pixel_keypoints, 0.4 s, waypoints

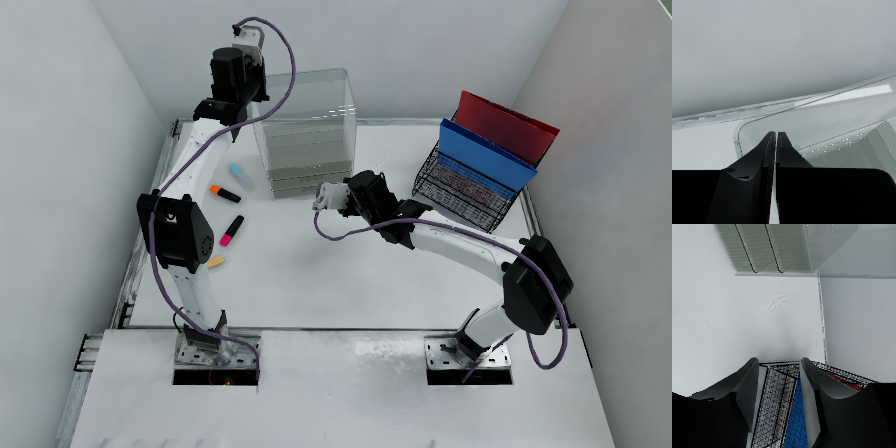R 75 -87 916, -28 -42 86, 17 -91 -38, 32. L -181 -355 907, 18 -71 68, 98 16 -9, 0. Camera 965, 0 -48 -88

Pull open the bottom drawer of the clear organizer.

R527494558516469548518446545 L412324509432293513424291513
